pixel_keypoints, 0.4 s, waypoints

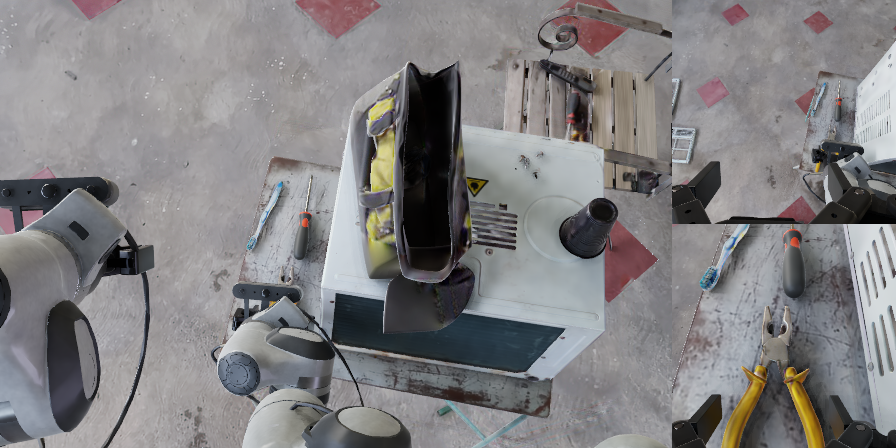R -110 173 1462, 12 -16 98, 99 9 -10, 88. L -288 37 917, 0 -7 100, 100 -3 0, 88. Camera 1438, 0 -41 -91

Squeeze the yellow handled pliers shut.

R432658507420627507470635507
